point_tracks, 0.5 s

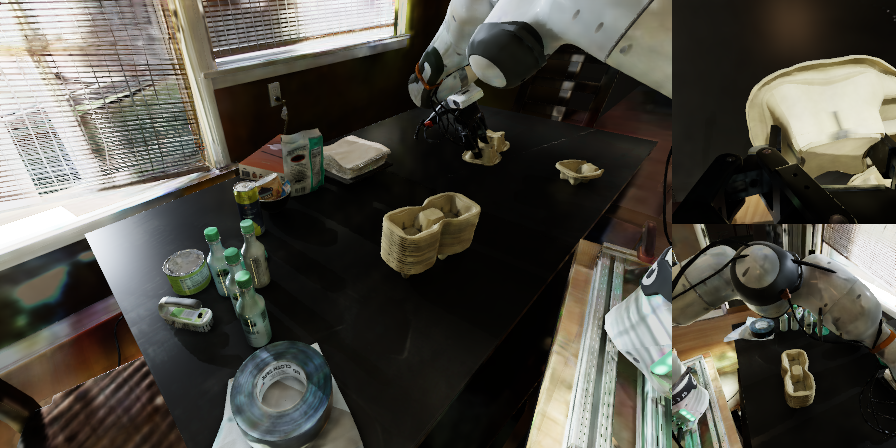R 454 -228 1029, 52 77 36, 56 -63 54, 63. Camera 540, -4 -81 -58
0: (467.7, 116.1, 0.985)
1: (477.9, 157.6, 1.006)
2: (486.4, 143.9, 1.051)

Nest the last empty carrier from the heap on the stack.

0: (469.1, 110.1, 0.972)
1: (479.5, 150.1, 0.999)
2: (482.7, 144.4, 1.028)
